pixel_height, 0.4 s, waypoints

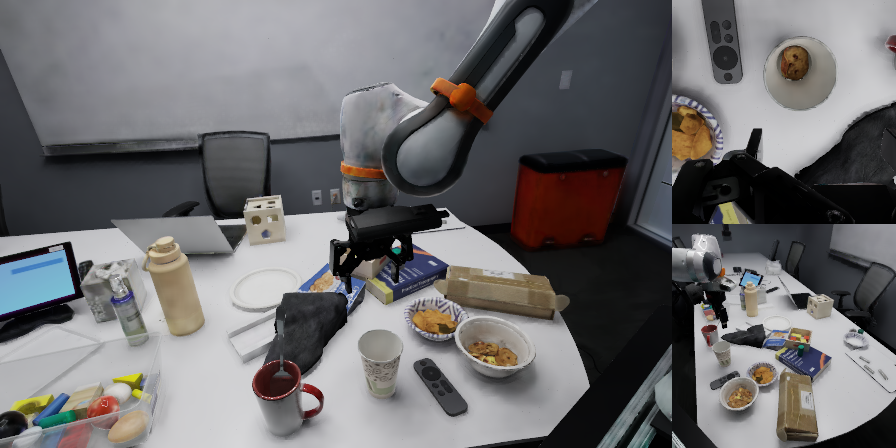R 40 379 540, -1 100 -1, -96 -1 -27, 87. Camera 615, -3 42 91, 100 7 0

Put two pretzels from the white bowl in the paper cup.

R372285238500500499499
